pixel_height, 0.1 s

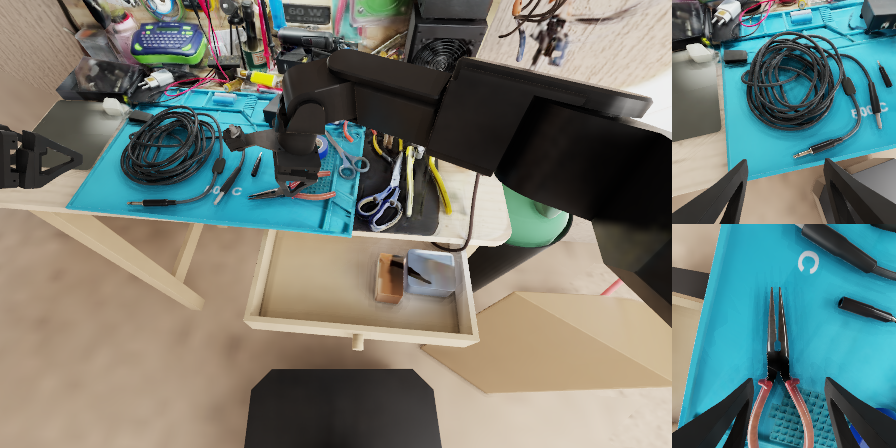R -85 425 340, -26 96 -4, -19 -1 98, 57. L -398 318 299, 20 74 64, 95 1 -30, 59. Base. Camera 464, 0 87 50, 100 0 0

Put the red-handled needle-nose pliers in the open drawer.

R290184026499500500502 L055154146500500500501 B500500500
